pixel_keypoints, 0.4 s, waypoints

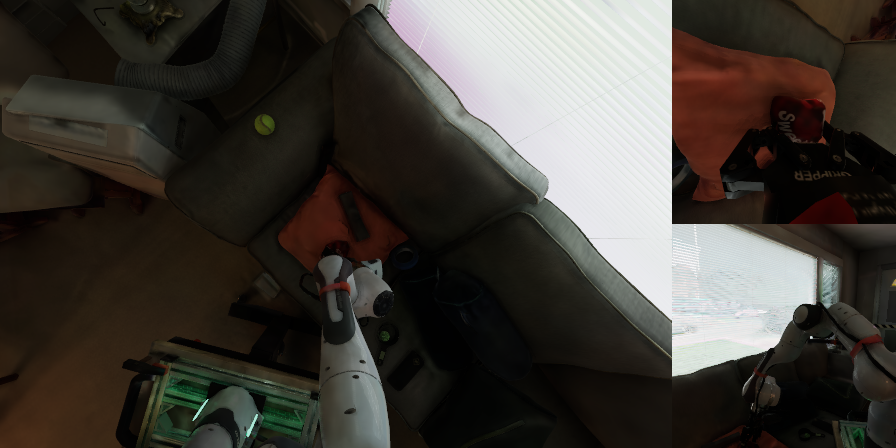R -7 112 957, -37 -24 90, -73 -52 -44, 75. Camera 1133, 0 -7 -100

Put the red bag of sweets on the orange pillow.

R512566500509557503486536497
